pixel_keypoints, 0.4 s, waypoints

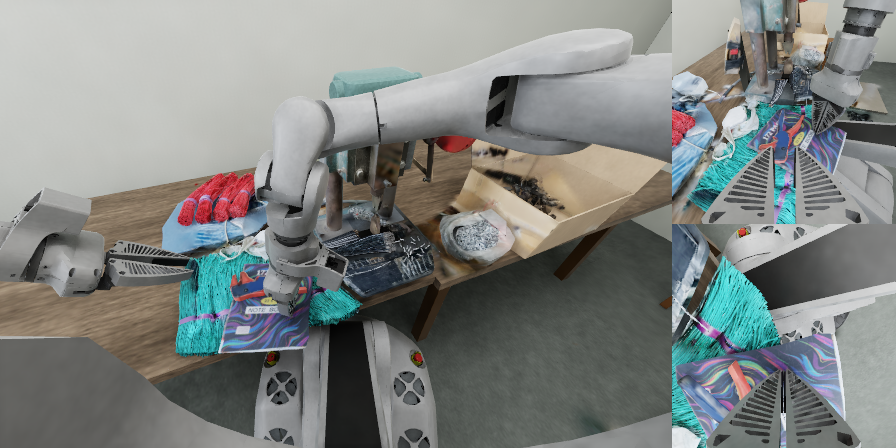R -101 186 583, -14 72 68, -23 65 -73, 2. L -282 79 495, 65 21 73, 53 56 -64, 26. Base. Camera 532, 0 -75 -67

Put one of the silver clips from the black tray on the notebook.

R454580498454624495451633503 L262553500349580497345552503 B500500500
